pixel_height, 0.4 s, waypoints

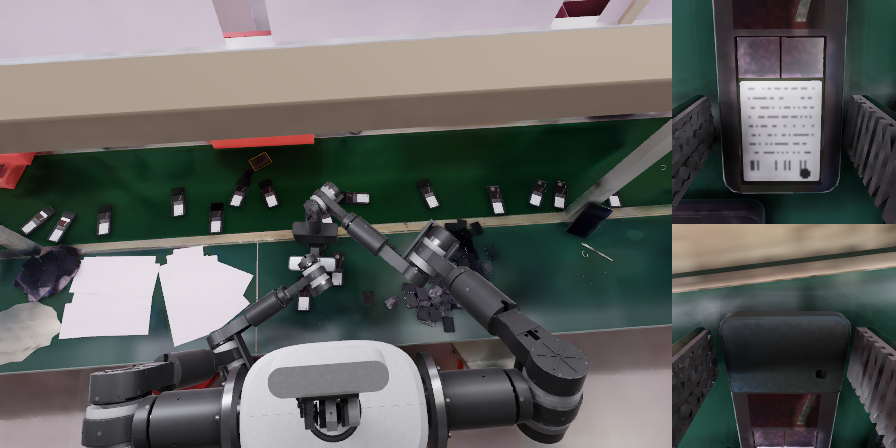R -84 1297 501, -1 100 0, 100 1 -4, 58. L -87 1299 423, 2 96 28, 100 0 -5, 58. Camera 1316, -1 91 41, 100 1 0

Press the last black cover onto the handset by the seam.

R318242042500499500499 L316264039500500500499
